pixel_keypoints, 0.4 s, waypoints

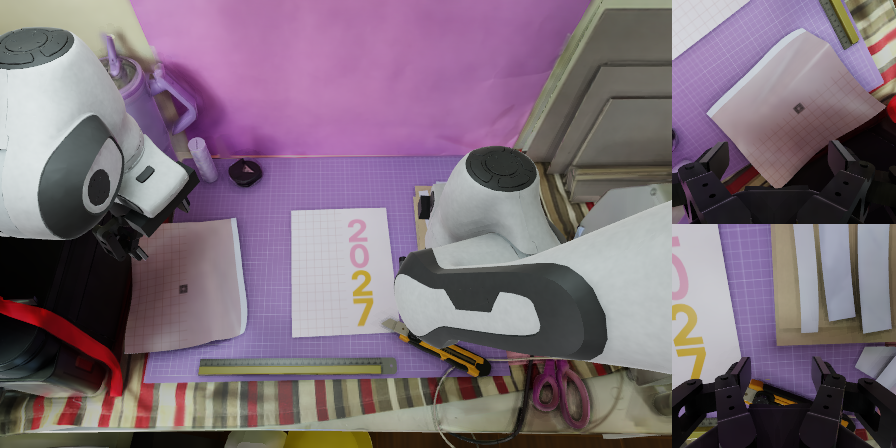R 161 105 728, -1 50 87, 100 4 -1, 54. L -256 9 652, -1 48 88, -52 75 -41, 85. Camera 757, 1 -47 -88

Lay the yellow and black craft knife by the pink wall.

R618603453585663446614619478 L296442500302552498352468502
